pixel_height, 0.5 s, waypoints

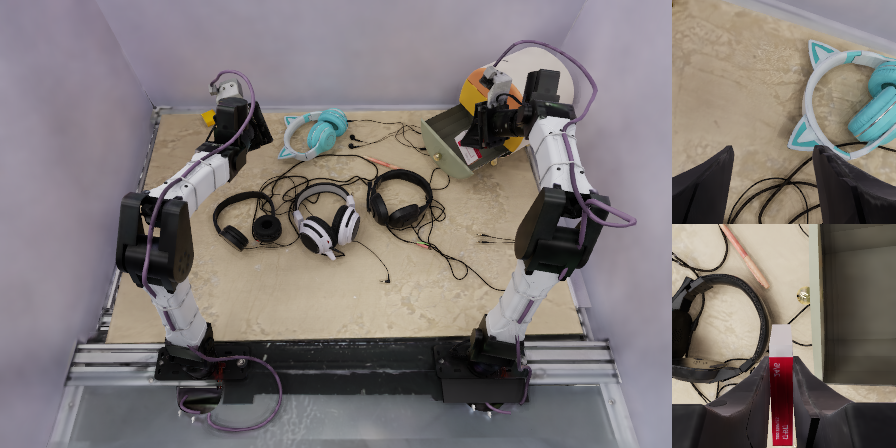R 314 758 640, -51 65 57, 84 24 48, 14. L -203 790 687, -2 49 87, 95 -27 17, 55. Camera 954, 0 88 48, 100 0 0

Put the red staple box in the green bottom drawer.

R474132176507499474487 L231119138510469527504
